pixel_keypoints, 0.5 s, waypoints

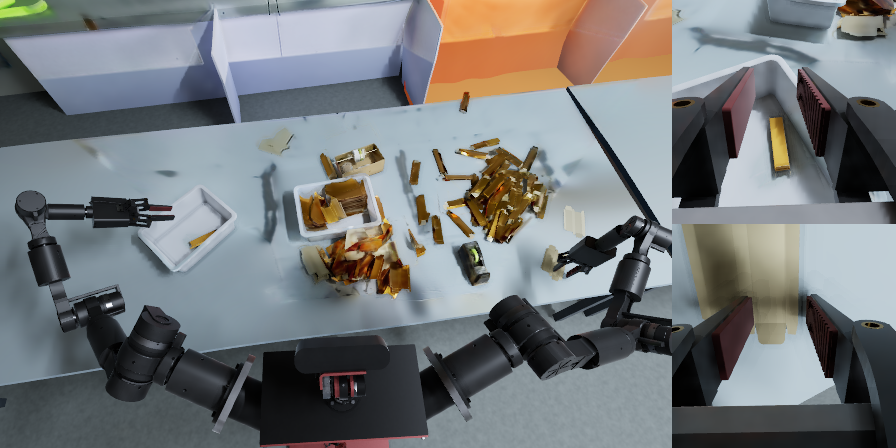R 848 176 1368, -2 48 88, 89 41 -20, 40. L -570 -37 1243, 76 -1 65, 38 81 -44, 30. Camera 1313, 0 -48 -88

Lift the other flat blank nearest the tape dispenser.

R744550502716563503734575501 L295483501335492503333477499
